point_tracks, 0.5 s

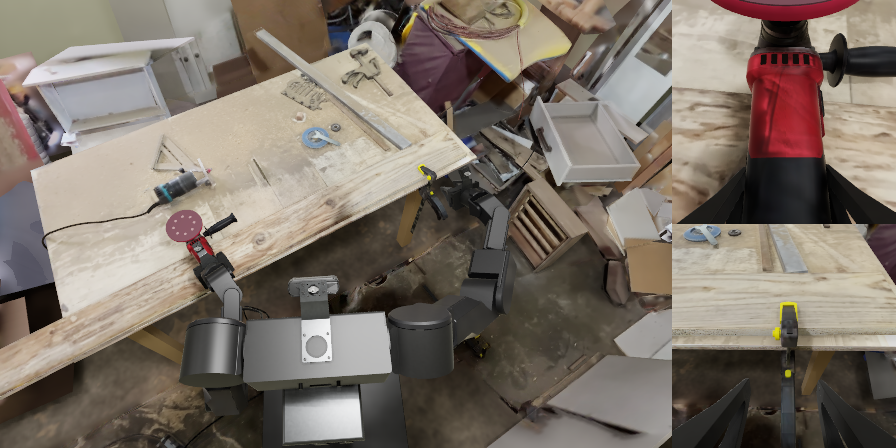R 383 -127 1349, -41 -42 81, 87 -43 22, 49. L -400 127 1263, -45 -16 88, 78 -54 30, 53. Camera 1214, -2 -49 -87
0: (473.5, 200.0, 1.253)
1: (440.8, 190.9, 1.342)
2: (457.2, 182.5, 1.357)
10: (216.9, 274.4, 1.158)
11: (219.9, 257.4, 1.274)
12: (199.7, 270.6, 1.252)

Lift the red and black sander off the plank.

0: (466.2, 204.6, 1.250)
1: (432.1, 192.7, 1.332)
2: (453.2, 180.1, 1.342)
10: (214.0, 261.8, 1.134)
11: (217.7, 249.0, 1.249)
12: (209.0, 254.9, 1.244)
